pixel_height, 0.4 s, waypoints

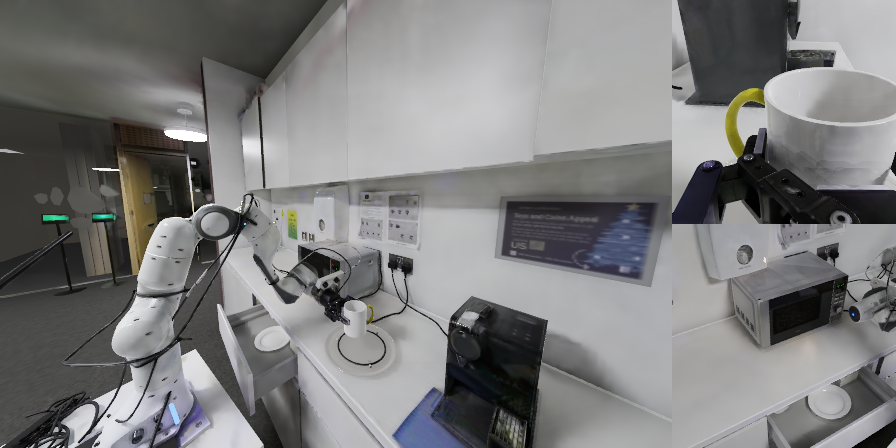R 72 435 664, 71 14 -69, -69 0 -72, 82. Camera 562, 0 14 99, 100 1 0

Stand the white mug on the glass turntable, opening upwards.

R363327088500494499460
